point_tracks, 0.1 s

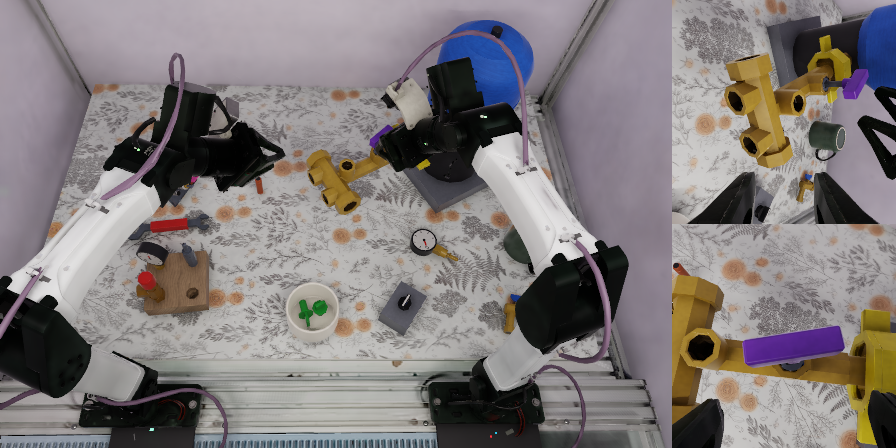R 108 -147 889, -42 -8 91, 78 -54 32, 67. L -106 -110 835, 64 -9 76, 64 -47 -60, 30. Camera 956, 4 -49 -87
0: (437.9, 134.7, 0.781)
1: (378.3, 152.6, 0.875)
2: (415.0, 128.7, 0.903)
10: (211.6, 157.1, 0.743)
11: (280.4, 149.3, 0.820)
12: (263.4, 165.9, 0.850)

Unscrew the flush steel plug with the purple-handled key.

0: (442.5, 125.2, 0.777)
1: (377.7, 146.2, 0.863)
2: (410.8, 118.9, 0.896)
10: (211.7, 157.0, 0.743)
11: (280.7, 149.2, 0.819)
12: (263.3, 166.1, 0.850)
